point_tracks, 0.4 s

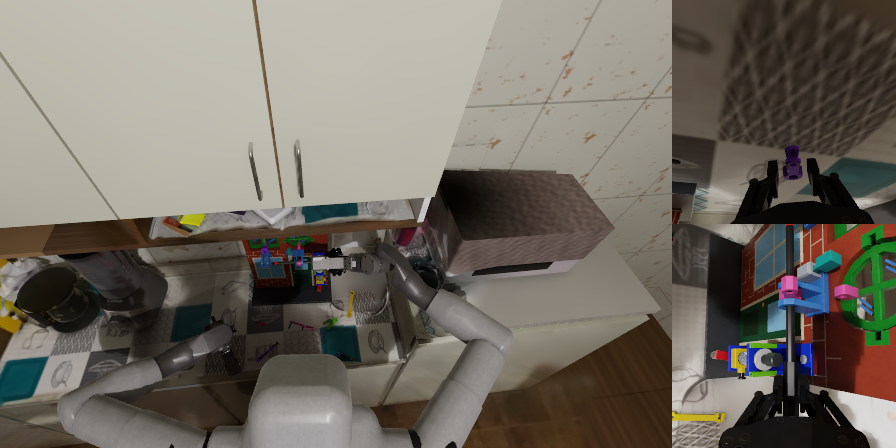R -32 125 1156, -58 6 81, -4 -100 5, 15. L -397 391 1234, -22 28 93, -87 37 -32, 30. Camera 1231, 2 -63 -77
0: (348.4, 262.5, 1.059)
1: (326.7, 266.6, 1.155)
2: (326.3, 256.2, 1.157)
10: (221.4, 334.3, 1.122)
11: (217.6, 337.0, 1.226)
12: (231.2, 330.5, 1.242)

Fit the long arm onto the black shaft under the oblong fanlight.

0: (348.4, 262.5, 1.059)
1: (326.5, 264.4, 1.156)
2: (326.3, 258.4, 1.157)
10: (221.5, 334.6, 1.127)
11: (221.8, 335.2, 1.236)
12: (227.3, 332.6, 1.243)
